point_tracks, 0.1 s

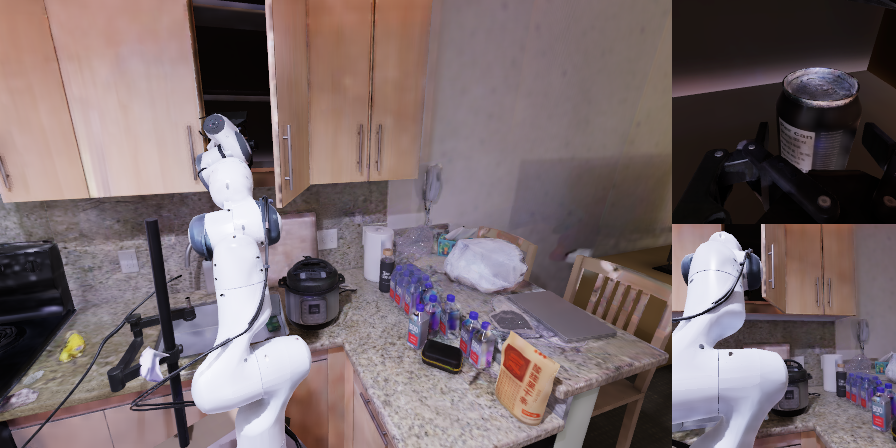R -391 -317 1337, -2 -2 100, 100 0 2, 85. Camera 836, 0 -96 -29
0: (234.9, 142.2, 1.217)
1: (230.8, 148.8, 1.336)
2: (255.8, 149.0, 1.338)

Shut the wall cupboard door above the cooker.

0: (233.4, 142.4, 1.189)
1: (229.4, 149.3, 1.308)
2: (255.0, 149.4, 1.310)
